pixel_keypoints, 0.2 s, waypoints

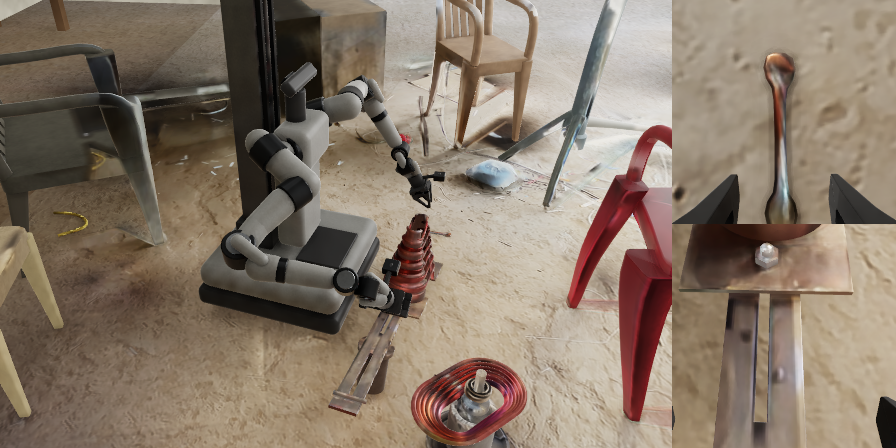R 147 225 1656, 22 30 93, 94 18 -29, 89. L 361 -83 2300, 49 79 38, -26 54 -80, 39. Base. Camera 1372, 0 -83 -56

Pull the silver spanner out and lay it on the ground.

R546608501532613501572627500 L579428498591472497593458501 B500500500
